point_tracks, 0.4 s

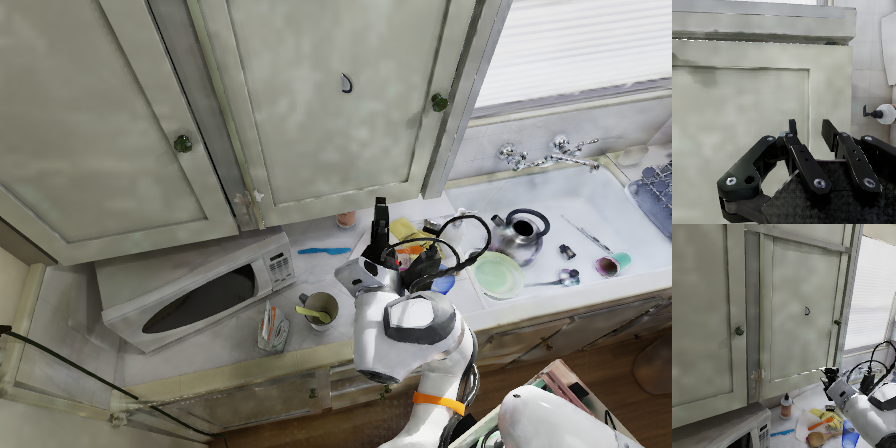R 93 -33 772, 8 -79 60, 2 60 80, 37. Camera 1046, 0 -57 -82
0: (379.3, 256.2, 0.700)
1: (380.8, 199.5, 0.750)
2: (378.8, 216.6, 0.795)

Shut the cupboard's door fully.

0: (379.0, 255.1, 0.699)
1: (380.4, 198.1, 0.747)
2: (378.5, 214.8, 0.792)
